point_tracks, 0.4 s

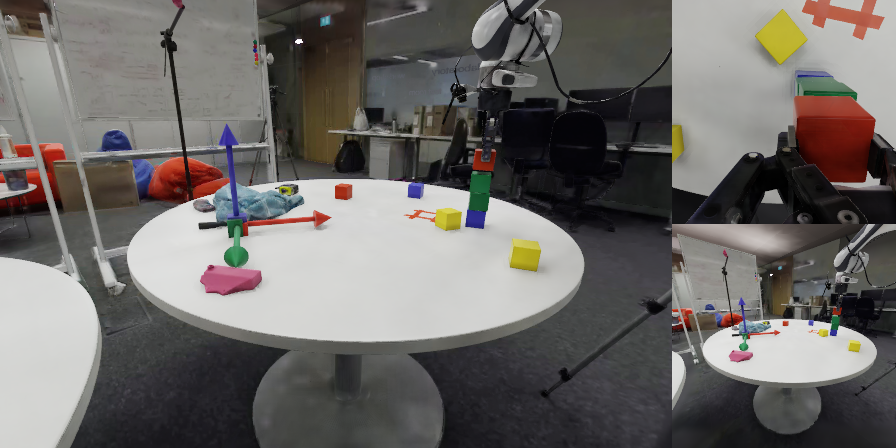R 395 -178 875, -1 94 33, 36 -30 88, 51. Camera 308, 0 -95 -32
0: (493.0, 108.7, 0.835)
1: (485.8, 158.4, 0.844)
2: (484.9, 155.1, 0.906)

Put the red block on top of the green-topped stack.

0: (490.9, 107.8, 0.843)
1: (483.9, 156.1, 0.868)
2: (483.9, 154.8, 0.895)
